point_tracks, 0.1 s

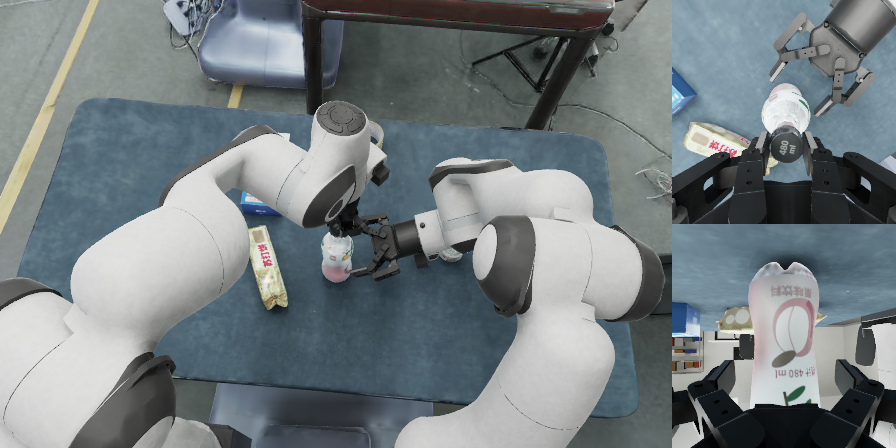R 31 64 1157, -95 26 18, 15 88 -44, 85. L 2 0 1018, -2 45 89, 73 62 -30, 28. Camera 1162, 1 -44 -90
0: (403.4, 239.6, 1.135)
1: (346.1, 232.1, 1.180)
2: (354.1, 275.6, 1.134)
10: (338.5, 193.1, 0.910)
11: (346.5, 232.1, 1.010)
12: (328.2, 216.5, 1.025)

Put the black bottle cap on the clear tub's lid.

0: (424.6, 234.0, 1.116)
1: (365.9, 225.7, 1.163)
2: (374.0, 269.9, 1.116)
10: (338.6, 193.2, 0.910)
11: (341.2, 227.6, 1.015)
12: (333.4, 221.0, 1.021)
